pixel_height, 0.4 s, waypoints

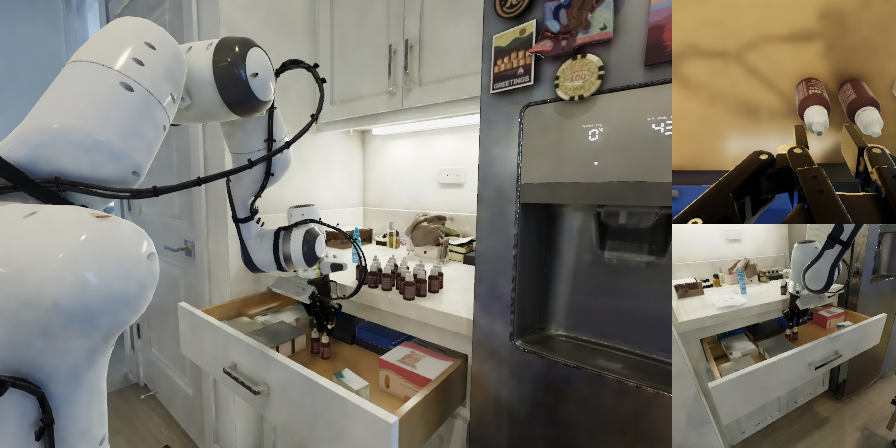R -29 392 909, 15 97 17, -72 0 69, 30. Camera 278, 0 12 99, 100 0 0

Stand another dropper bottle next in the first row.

R336264063496468501507
